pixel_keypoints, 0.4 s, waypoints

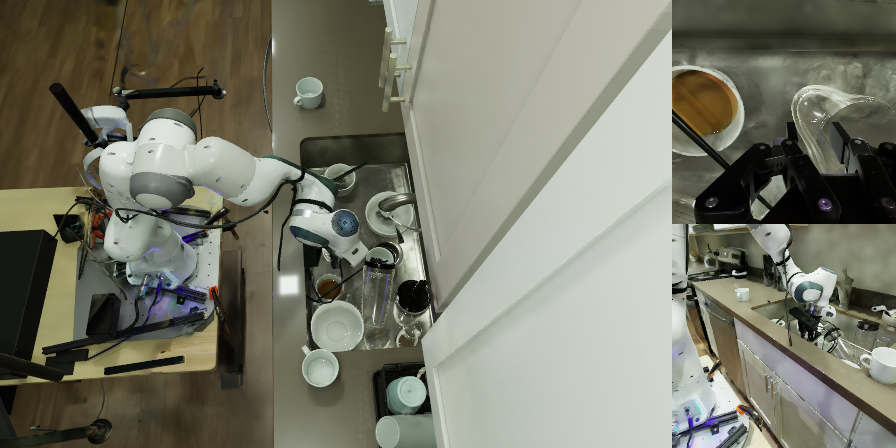R -8 89 1413, -9 27 96, -5 -96 26, 36. Camera 1220, 0 -45 -89

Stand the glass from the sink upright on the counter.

R503530507499547510498538503
